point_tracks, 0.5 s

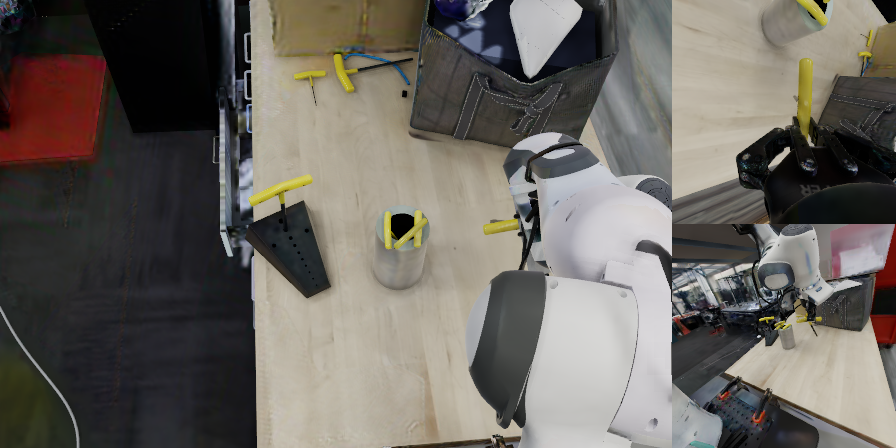R 347 -5 1159, -13 5 99, -18 -98 3, 19. Camera 1197, -1 -56 -83
0: (569.1, 216.3, 1.040)
1: (538.4, 231.9, 1.158)
2: (534.1, 209.8, 1.159)

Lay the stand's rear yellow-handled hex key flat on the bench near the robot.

0: (611.9, 240.7, 1.028)
1: (573.8, 244.4, 1.147)
2: (571.5, 233.0, 1.146)
